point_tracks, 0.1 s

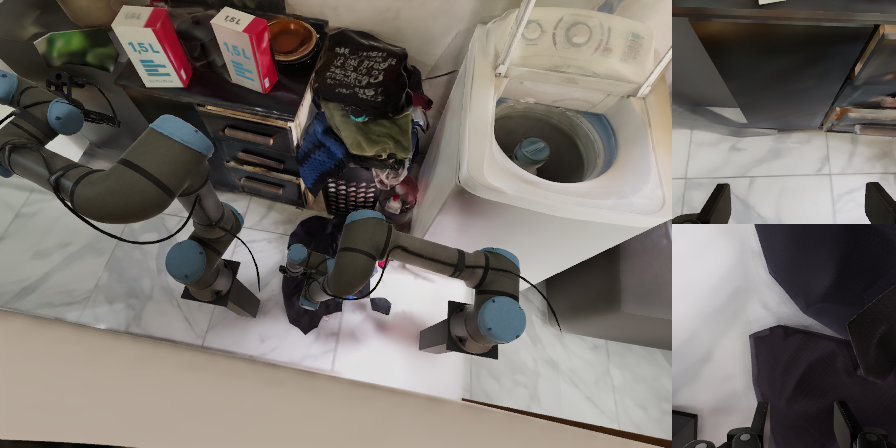R -198 242 1542, -14 40 90, 99 12 10, 45. L -738 -327 1045, 10 -6 99, 98 18 -9, 88. Camera 1681, 0 -42 -91
0: (294.9, 267.8, 1.433)
1: (287.4, 274.2, 1.539)
2: (301.1, 275.6, 1.545)
10: (72.8, 111.8, 0.926)
11: (121.9, 124.8, 1.040)
12: (91.2, 119.8, 1.050)

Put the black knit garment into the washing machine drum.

0: (294.4, 267.9, 1.438)
1: (287.0, 274.3, 1.543)
2: (300.7, 275.7, 1.549)
